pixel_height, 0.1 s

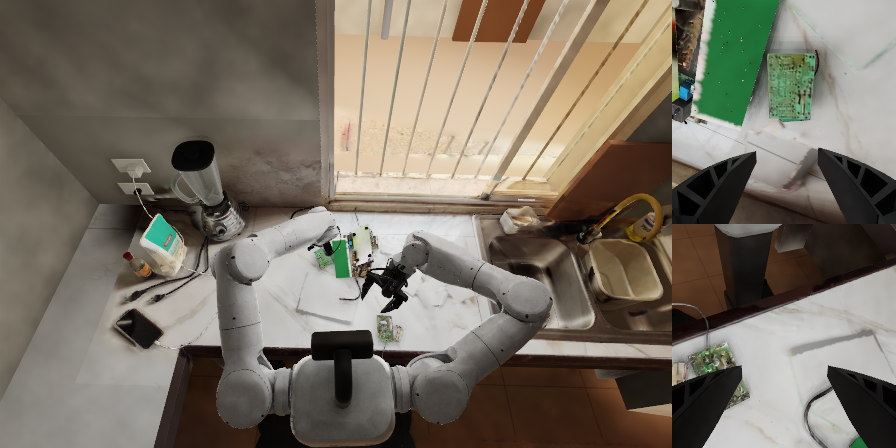R 132 1093 415, -45 81 -37, -84 -24 48, 70. L -55 1137 669, -7 94 33, -88 10 -46, 62. Camera 1229, 1 83 55, 100 -1 0

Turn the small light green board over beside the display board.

R374303135500500500501 L319245074499501501501
